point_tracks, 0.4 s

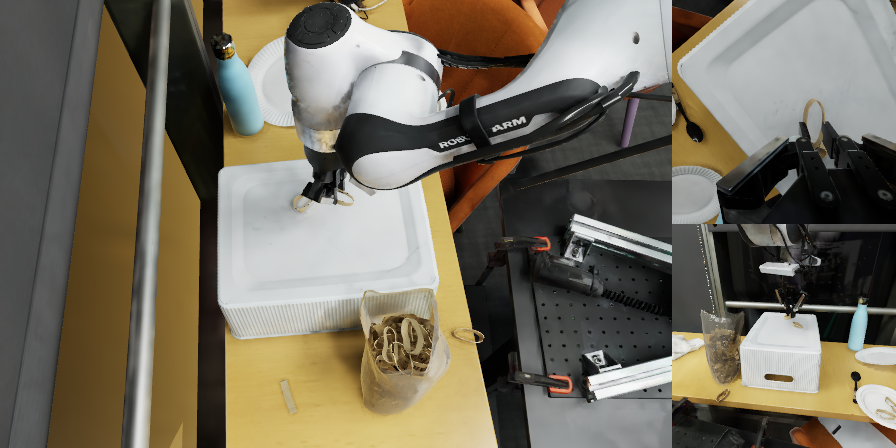R -3 -52 870, 4 46 89, -47 79 -39, 21. Camera 985, -1 -44 -90
0: (330.4, 147.9, 0.764)
1: (340.4, 181.7, 0.878)
2: (328.4, 201.4, 0.862)

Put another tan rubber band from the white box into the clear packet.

0: (351.8, 170.7, 0.691)
1: (360.8, 211.6, 0.799)
2: (354.8, 222.4, 0.791)
